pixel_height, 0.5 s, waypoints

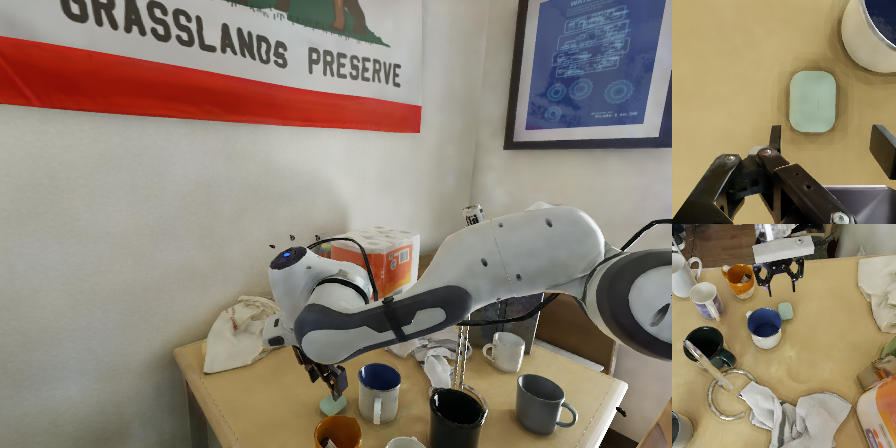R -13 497 625, 20 95 26, 70 5 -71, 67. Camera 573, 0 21 98, 100 -2 0

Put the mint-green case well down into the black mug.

R330404018502499499501
